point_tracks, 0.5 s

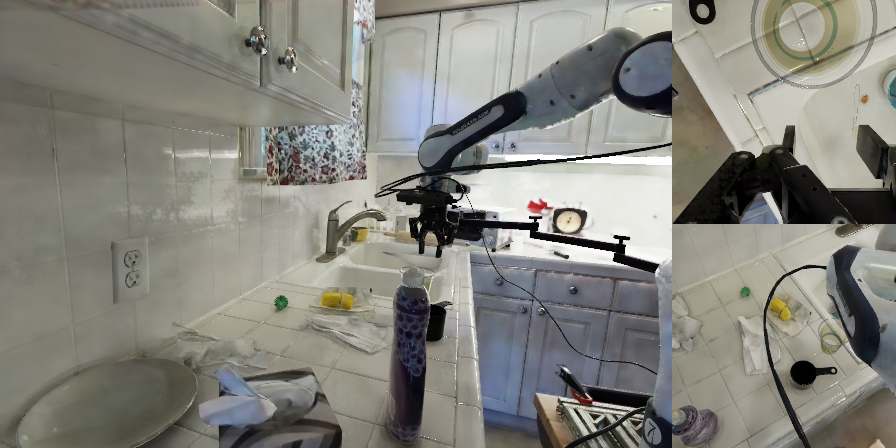R 266 81 975, -3 99 17, -72 -14 69, 46. Camera 575, 3 -99 -16
0: (433.0, 210.5, 0.955)
1: (440.6, 254.8, 0.953)
2: (419.6, 250.3, 0.998)

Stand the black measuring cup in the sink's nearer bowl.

0: (445.9, 213.4, 0.854)
1: (454.4, 263.1, 0.850)
2: (430.6, 257.6, 0.897)
